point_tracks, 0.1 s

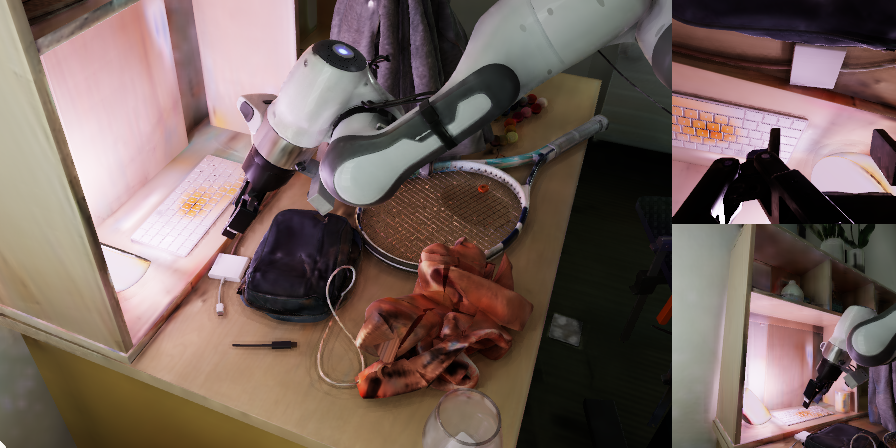R -160 -9 1002, -50 59 63, -11 68 -73, 66. Camera 761, 0 -76 -65
0: (268.1, 169.6, 0.927)
1: (241.4, 200.7, 1.034)
2: (228.9, 237.0, 0.971)

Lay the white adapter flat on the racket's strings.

0: (257.0, 174.4, 0.933)
1: (232.9, 205.6, 1.041)
2: (216.0, 239.9, 0.976)
